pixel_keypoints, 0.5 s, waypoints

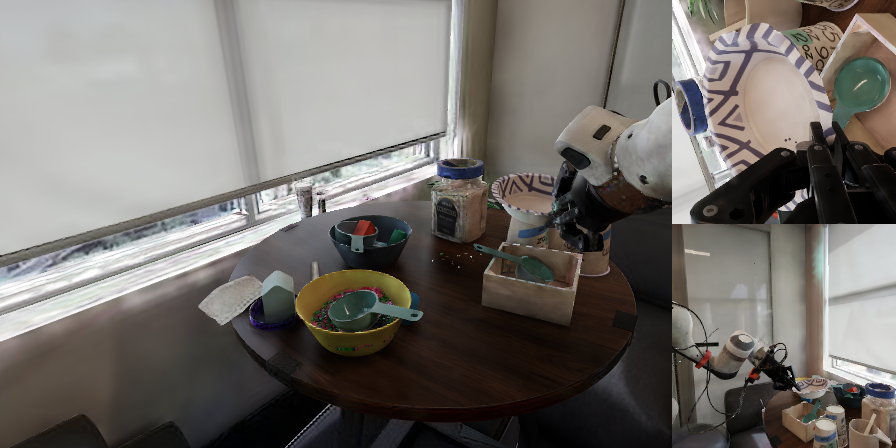R 331 -7 604, 3 25 97, 3 97 -25, 10. Camera 401, -7 -92 -38

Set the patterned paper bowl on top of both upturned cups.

R765417603731449580734479577
